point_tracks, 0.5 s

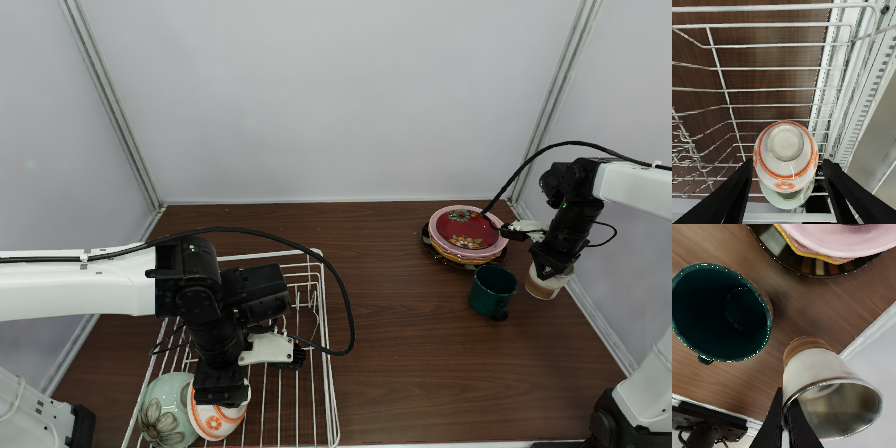R 429 103 712, 4 74 67, 80 -43 43, 4. L -155 241 536, 1 76 65, 8 65 -76, 68. Camera 657, -1 -77 -63
0: (567.5, 231.5, 0.632)
1: (540.8, 276.8, 0.707)
2: (547.2, 271.0, 0.717)
10: (218.5, 336.9, 0.458)
11: (231.9, 408.9, 0.503)
12: (240.0, 352.9, 0.570)

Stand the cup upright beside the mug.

0: (561.6, 240.2, 0.650)
1: (537.1, 283.9, 0.724)
2: (542.0, 279.1, 0.733)
10: (223.0, 345.9, 0.475)
11: (235.9, 414.6, 0.520)
12: (243.2, 360.0, 0.586)
